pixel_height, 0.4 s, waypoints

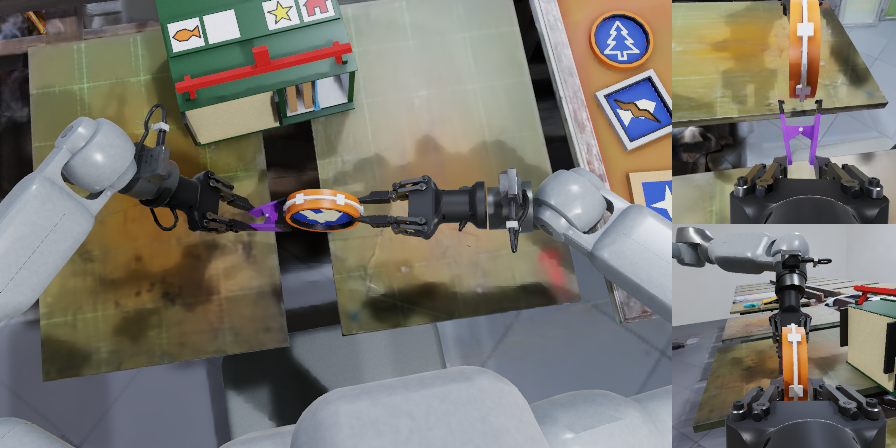R 32 1019 272, -97 25 2, 5 9 100, 27. L -133 1088 275, 66 74 -10, -3 -10 -99, 30. Camera 1153, 0 97 24, 100 0 0

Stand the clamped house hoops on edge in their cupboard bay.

R357210134500500500473 L259220069500501500470
